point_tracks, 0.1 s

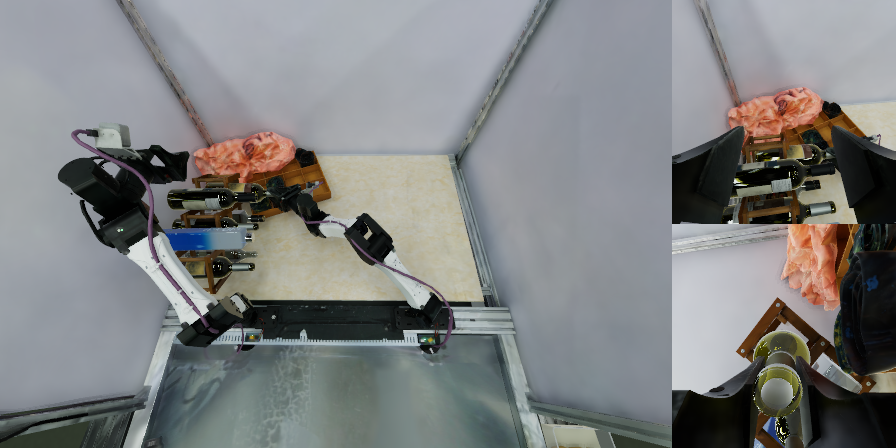R -249 -125 1014, -69 -63 36, -7 56 83, 29. L -416 -175 634, 10 -88 47, 99 8 -8, 86. Camera 973, -2 -47 -88
0: (291.5, 210.6, 0.970)
1: (271.4, 187.8, 0.994)
2: (273.0, 196.0, 1.034)
10: (143.6, 192.6, 0.578)
11: (186.5, 153.7, 0.630)
12: (145.4, 151.3, 0.638)

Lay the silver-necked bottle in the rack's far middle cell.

0: (282.4, 211.3, 0.973)
1: (264.3, 191.7, 1.017)
2: (265.4, 195.2, 1.033)
10: (143.6, 192.7, 0.578)
11: (186.7, 153.7, 0.630)
12: (145.3, 151.2, 0.638)
